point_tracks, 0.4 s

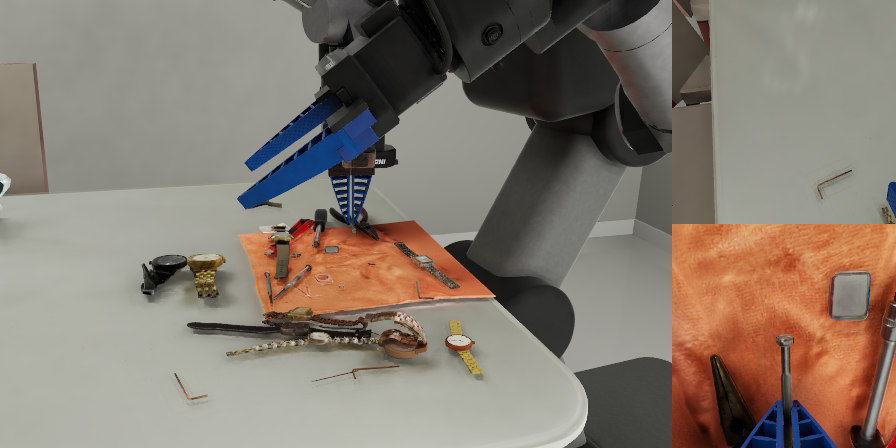R 21 -12 961, 0 95 32, -100 4 -9, 4. L -55 -36 475, -80 59 12, -9 -31 95, 101. Camera 324, 0 -95 -31
0: (350.8, 134.4, 0.923)
1: (358.7, 215.3, 0.962)
2: (342.5, 215.9, 0.960)
10: (394.6, 72.3, 0.461)
11: (262.3, 156.9, 0.533)
12: (258.8, 197.0, 0.418)

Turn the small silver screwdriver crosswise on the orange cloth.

0: (352.7, 143.2, 0.922)
1: (359.1, 223.5, 0.962)
2: (346.2, 225.0, 0.956)
